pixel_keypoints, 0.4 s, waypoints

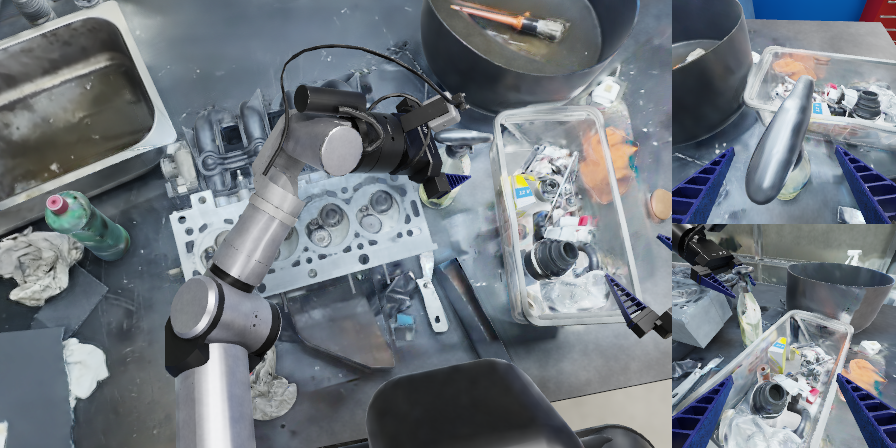R 452 52 839, -54 -68 49, 82 -55 13, 103. L 195 -122 911, 82 -6 57, 27 92 -30, 101. Camera 1034, 0 -30 -95

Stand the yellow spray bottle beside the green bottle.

L565385504633440505608339505
